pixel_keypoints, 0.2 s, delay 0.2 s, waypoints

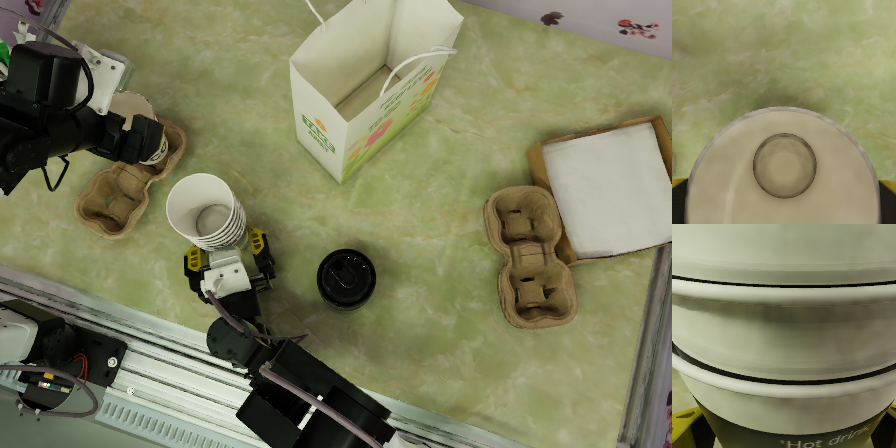R -170 23 852, -27 -90 35, 96 -27 5, 72. L -304 -150 795, 20 -28 94, 93 37 -8, 87. Camera 888, -1 -24 -97

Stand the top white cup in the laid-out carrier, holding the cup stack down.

R406634500362534500417511500 L249364537330372533269333533
